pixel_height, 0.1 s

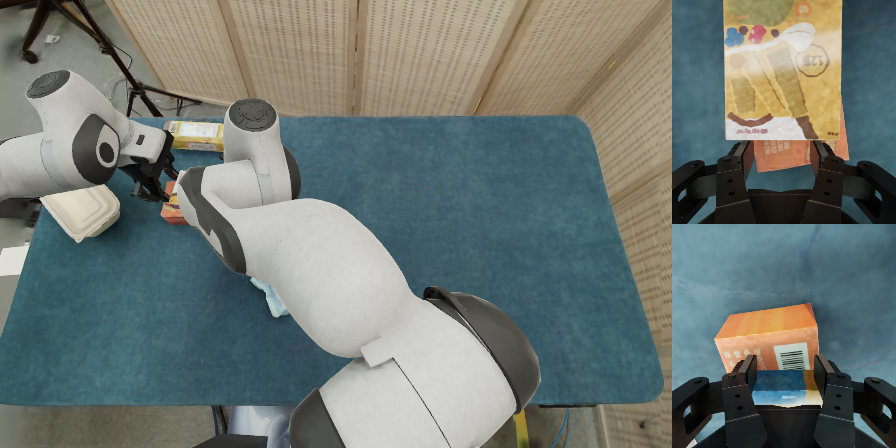R -206 776 371, -25 97 4, -17 -1 -99, 47. L -383 772 404, 16 99 -2, -17 1 -99, 47. Camera 852, 0 93 37, 100 0 0

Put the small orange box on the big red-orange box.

R246199077501501501501 L170186080499501499501
